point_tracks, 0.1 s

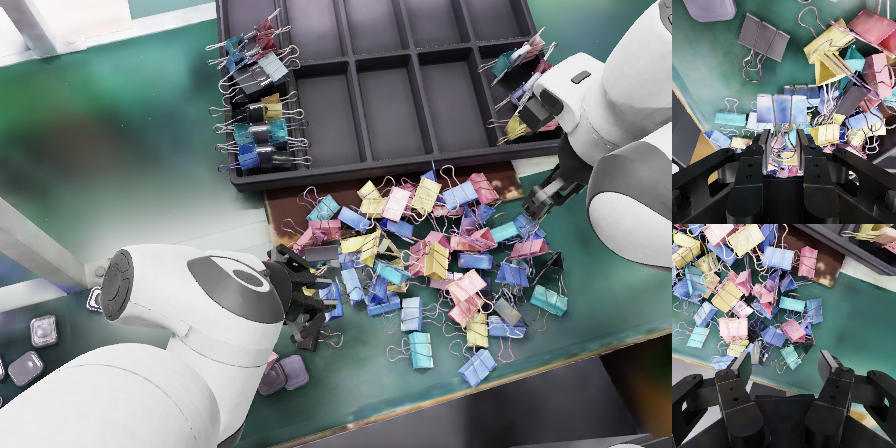R 277 -33 747, 0 37 93, 81 -54 22, 60. L -19 98 830, 58 12 80, -29 -89 35, 22. Camera 936, 0 -37 -93
0: (595.5, 151.6, 0.636)
1: (532.9, 215.1, 0.738)
2: (579.6, 181.2, 0.756)
10: (263.9, 291.5, 0.734)
11: (318.3, 280.3, 0.838)
12: (326.8, 308.6, 0.823)

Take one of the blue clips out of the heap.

0: (595.6, 151.6, 0.636)
1: (533.0, 215.0, 0.738)
2: (579.7, 181.2, 0.756)
10: (262.2, 291.0, 0.730)
11: (318.5, 287.8, 0.830)
12: (322.0, 301.5, 0.824)
